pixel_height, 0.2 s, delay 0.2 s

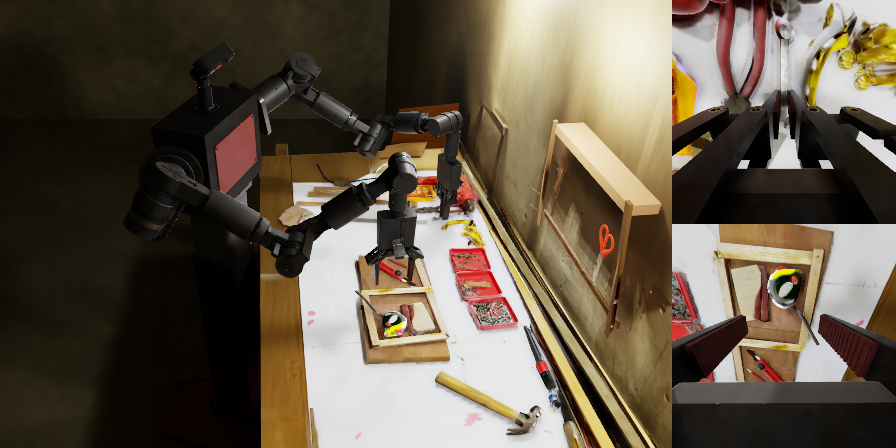R 153 1109 1350, 0 100 0, -98 0 -19, 85. L 376 1241 1873, 0 100 0, 37 0 -93, 9. Camera 1265, 0 56 83, 100 0 0

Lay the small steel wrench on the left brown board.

R393281156500500500501 L441208056500500501494
